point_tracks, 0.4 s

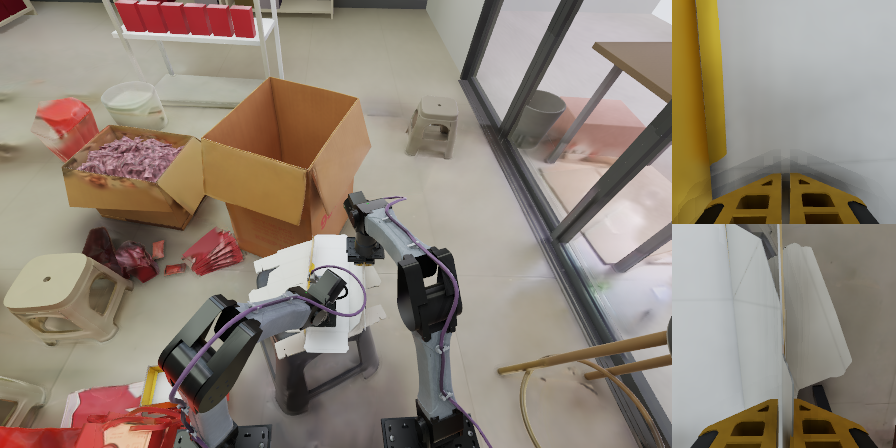R 80 111 913, 1 56 83, 100 2 -3, 2. L -45 253 878, 5 31 95, 100 4 -7, 0. Camera 1345, 2 -63 -77
0: (365.9, 240.8, 0.814)
1: (359.5, 261.9, 0.914)
2: (366.9, 262.1, 0.913)
10: (314.9, 312.4, 0.764)
11: (323.4, 314.2, 0.877)
12: (316.3, 313.8, 0.879)

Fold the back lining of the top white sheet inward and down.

0: (345.1, 247.7, 0.847)
1: (353.7, 269.3, 0.941)
2: (368.8, 265.9, 0.925)
10: (313.1, 317.4, 0.778)
11: (319.6, 322.2, 0.888)
12: (312.6, 321.7, 0.889)
